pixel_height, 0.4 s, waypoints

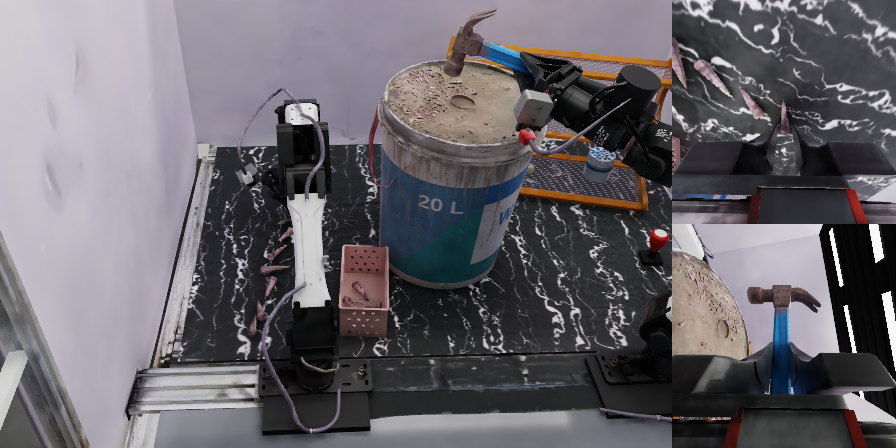R 293 508 984, -76 -22 61, 23 -97 -7, 25. L -103 974 1185, -36 92 -17, -40 1 92, 27. Camera 997, 0 65 76, 100 0 0

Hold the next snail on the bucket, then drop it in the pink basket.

R521066489500500500475 L291216016499501500473
